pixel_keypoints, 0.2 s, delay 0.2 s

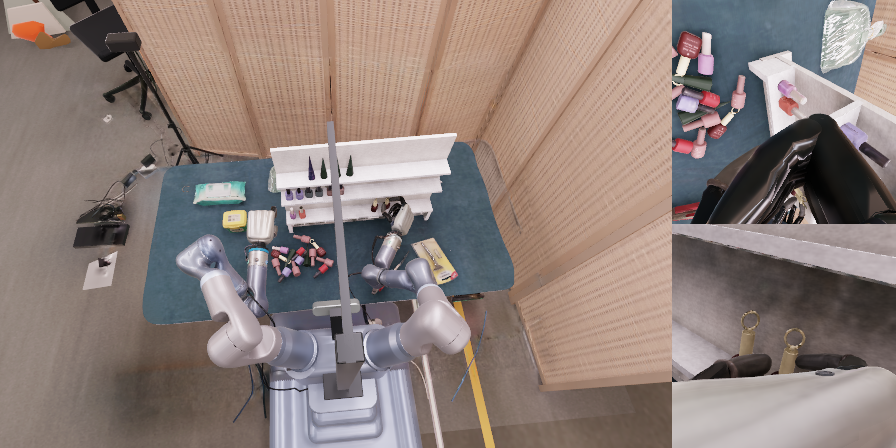R 194 -82 1342, -59 -72 37, 78 -62 6, 21, tips -11 94 114, -30 115 140, -36 77 107, -45 70 82, -59 66 70. L -203 -7 1183, 32 -11 94, -4 -99 -11, 25, tips -1 91 115, 17 116 144, 21 79 91, 37 76 80, 50 77 62. Camera 1289, 0 -46 -89

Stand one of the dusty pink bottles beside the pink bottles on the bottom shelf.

R585516474556494487565479484t500500499i500499500l500500500 L428504533449504532443528522t500499502i500503501
